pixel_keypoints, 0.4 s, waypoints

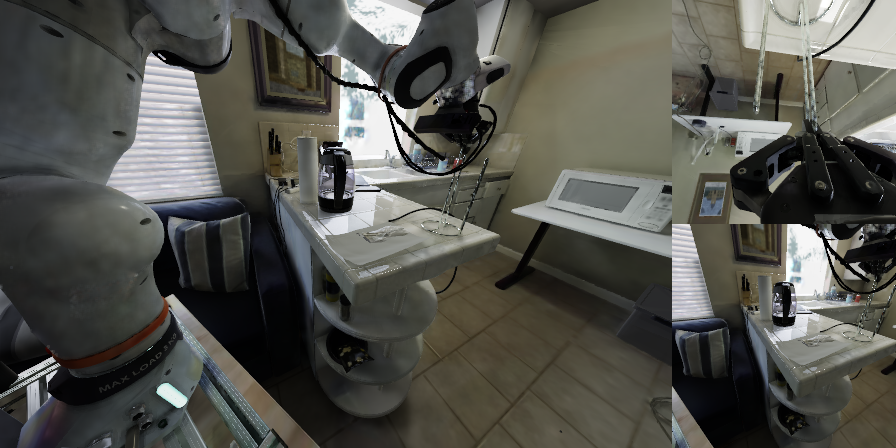R 381 -222 557, 56 49 67, -57 -36 73, 4. Camera 288, 3 -91 -42

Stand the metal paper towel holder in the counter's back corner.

R626337506633390511627389500
